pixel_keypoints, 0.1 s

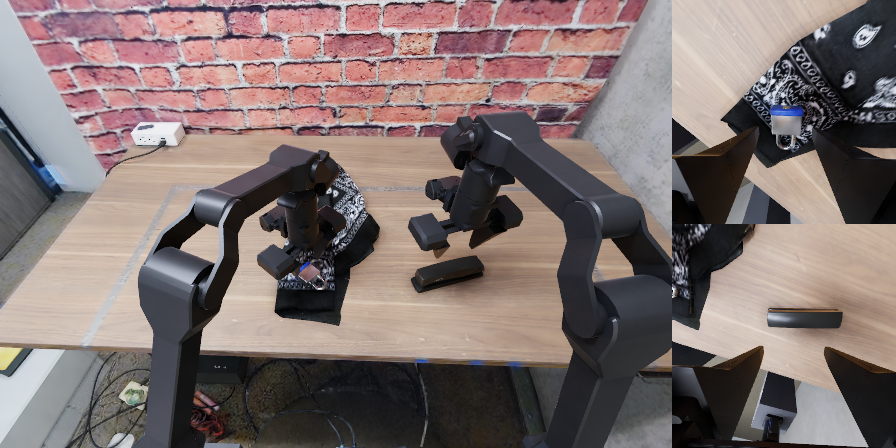R 220 45 639, 1 68 74, 95 -23 19, 69. L -61 81 713, -1 71 70, 66 -52 53, 59. Camera 633, -1 -69 -72

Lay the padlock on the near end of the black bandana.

R637466500598544501639529499 L460475422481525438448564426
